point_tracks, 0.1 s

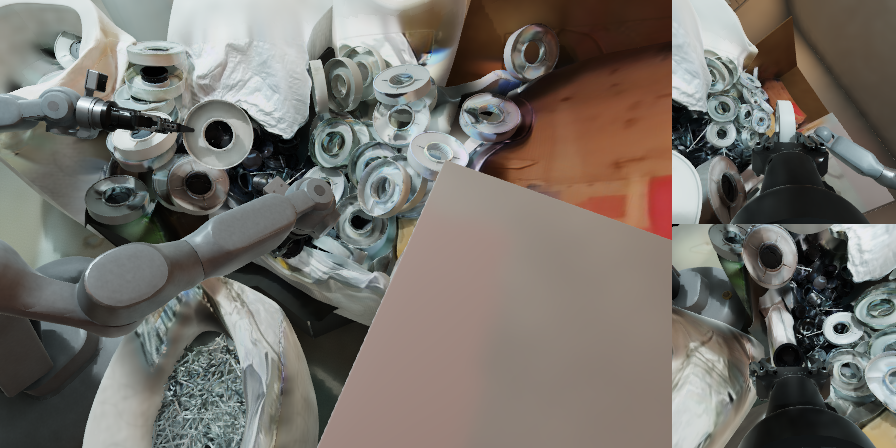R -114 43 1098, -21 27 94, 69 -64 34, 91. L -325 -211 1010, 99 17 2, -1 13 -99, 34. Camera 1119, 0 -45 -89
0: (295.5, 228.9, 0.986)
1: (272.5, 256.7, 1.080)
2: (305.4, 226.9, 1.117)
10: (138.6, 121.2, 1.008)
11: (187.6, 129.3, 0.983)
12: (195.3, 131.2, 1.036)

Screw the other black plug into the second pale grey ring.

0: (295.2, 230.0, 0.990)
1: (278.4, 252.2, 1.091)
2: (299.5, 233.1, 1.115)
10: (138.6, 121.2, 1.008)
11: (190.1, 130.0, 1.000)
12: (193.0, 130.7, 1.020)
